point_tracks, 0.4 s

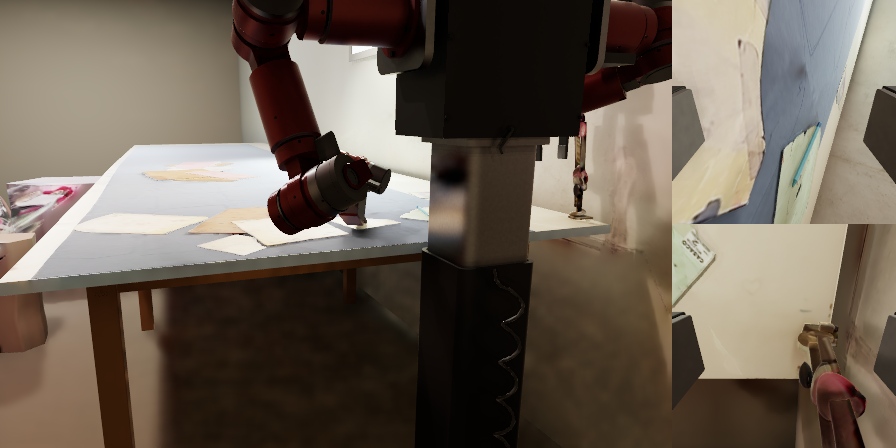R 592 -190 1366, 4 98 20, 93 -11 34, 78. L 70 -51 1292, 23 28 93, 12 -96 25, 77. Camera 273, 0 -98 -21
0: (551.9, 110.7, 1.342)
1: (535.9, 156.3, 1.349)
2: (563.7, 154.0, 1.383)
10: (353.8, 188.9, 1.180)
11: (364.9, 187.1, 1.304)
12: (360.8, 222.4, 1.280)

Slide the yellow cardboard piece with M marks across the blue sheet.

0: (551.9, 110.7, 1.342)
1: (536.1, 156.3, 1.350)
2: (563.6, 154.1, 1.383)
10: (357.0, 190.4, 1.162)
11: (368.3, 188.3, 1.286)
12: (364.1, 224.3, 1.262)
